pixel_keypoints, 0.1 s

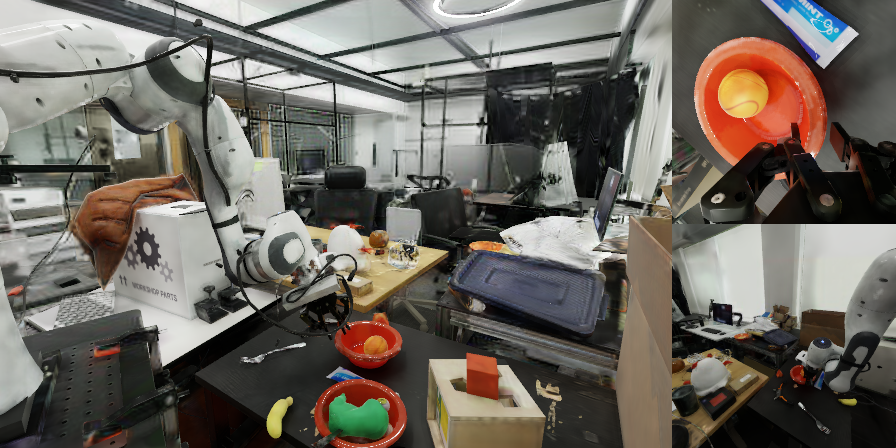R 2 284 852, 40 90 19, -92 39 9, 36. Camera 536, -2 -98 -22

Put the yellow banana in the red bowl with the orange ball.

R479599493506652493489662492
